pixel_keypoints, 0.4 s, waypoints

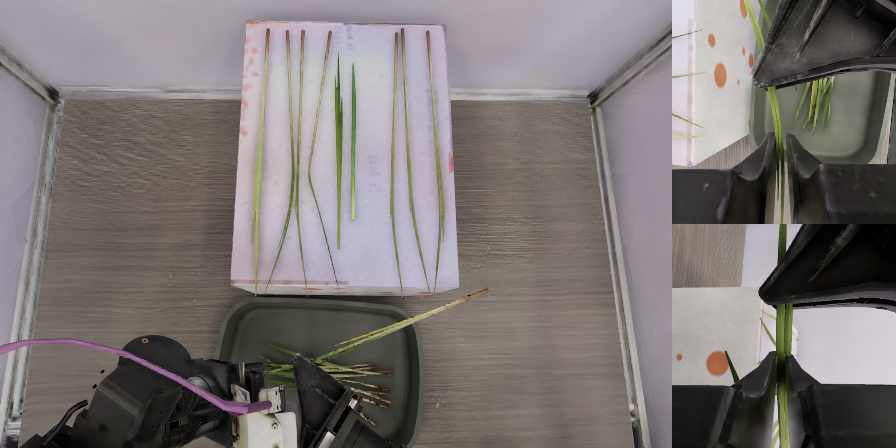R -47 180 543, -83 -50 24, -4 -38 -92, 6. L -95 184 538, 68 0 73, 5 100 -5, 6. Camera 851, 2 -21 -98

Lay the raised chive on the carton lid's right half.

R545804501464717497461715504 L330769497425736498424710498
